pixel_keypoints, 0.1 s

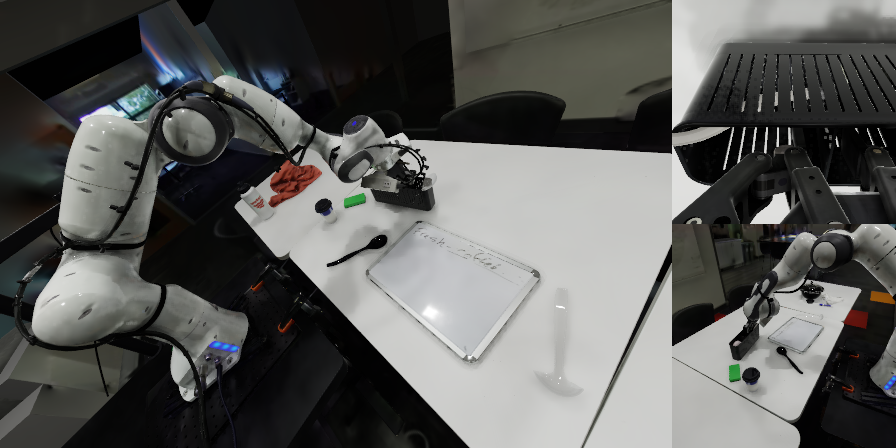R 263 -150 804, 62 32 71, -68 -23 70, 32. Camera 610, -41 -66 -63

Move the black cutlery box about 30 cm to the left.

R553409478572436485562433476
